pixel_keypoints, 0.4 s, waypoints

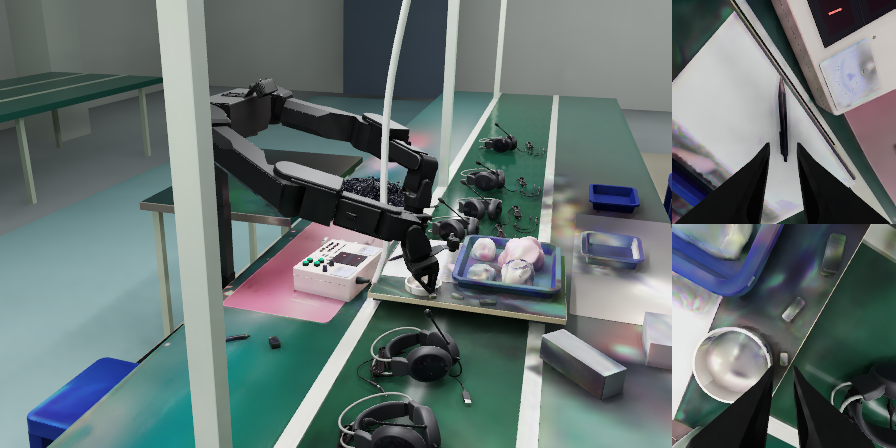R 233 158 1655, 32 86 39, 19 34 -92, 22. L 208 51 1907, -15 96 23, -58 -27 77, 30. Camera 812, 0 -94 -34

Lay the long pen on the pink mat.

R579533500591590497595598501 L577473500564528503577538499
